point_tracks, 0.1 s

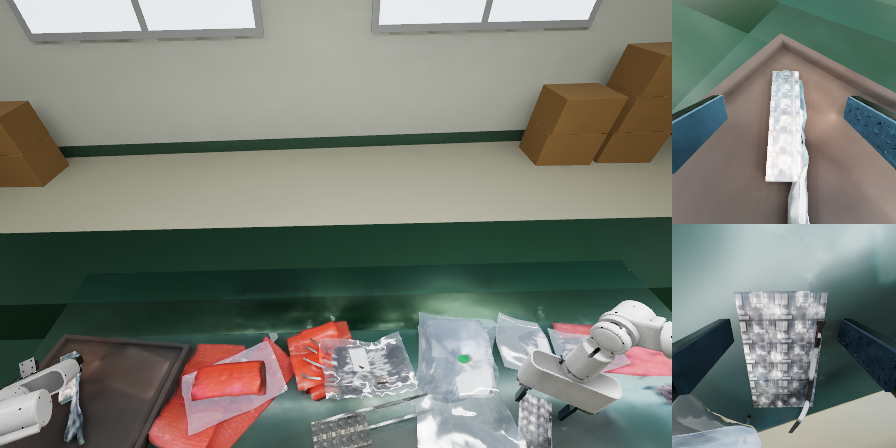R 500 444 784, 2 75 66, 89 28 -35, 86. L -701 368 797, -37 13 92, 84 -36 39, 94. Base. Camera 879, -1 -75 -66
0: (561.8, 384.3, 0.705)
1: (516.5, 395.0, 0.802)
2: (564.6, 415.7, 0.765)
10: (30.8, 388.3, 0.687)
11: (81.4, 359.5, 0.820)
12: (26.9, 384.4, 0.775)
base: (0.000, 0.000, 0.000)

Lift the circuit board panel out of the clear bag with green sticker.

0: (560.4, 382.7, 0.709)
1: (515.5, 393.5, 0.806)
2: (563.4, 414.0, 0.769)
10: (30.7, 388.3, 0.687)
11: (81.3, 359.5, 0.820)
12: (26.9, 384.4, 0.775)
